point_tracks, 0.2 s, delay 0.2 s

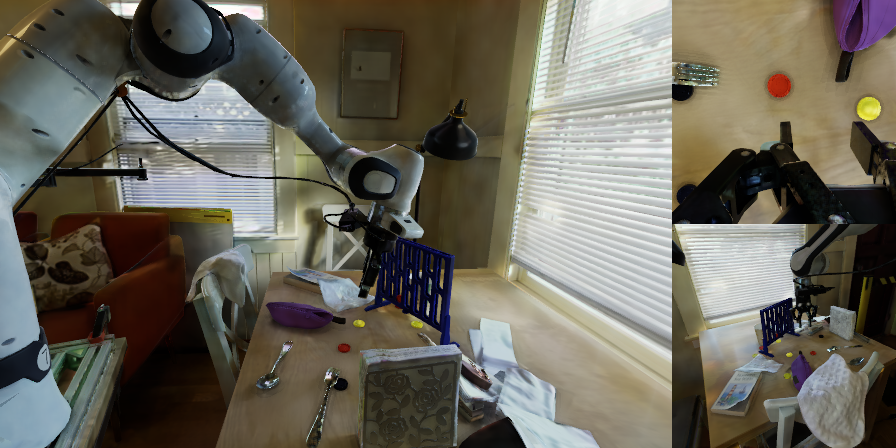R 68 159 798, -26 93 26, 11 -24 96, 48. Camera 484, 1 -97 -22
0: (378.2, 244.4, 0.766)
1: (363.1, 295.4, 0.765)
2: (364.1, 283.4, 0.831)

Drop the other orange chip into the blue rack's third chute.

0: (383.1, 275.1, 0.742)
1: (352.8, 319.6, 0.751)
2: (359.4, 306.4, 0.814)
